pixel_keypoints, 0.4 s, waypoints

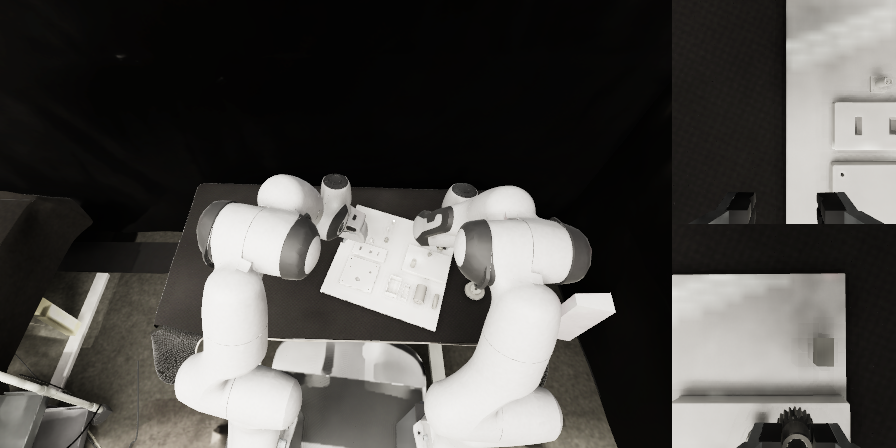R 356 72 1271, 0 59 81, 94 28 -21, 15. L 2 45 1257, 1 57 82, 94 28 -20, 34. Camera 1152, 1 -57 -82

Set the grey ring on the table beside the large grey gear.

R631521486618549487624551490 L521483520525518519513513517
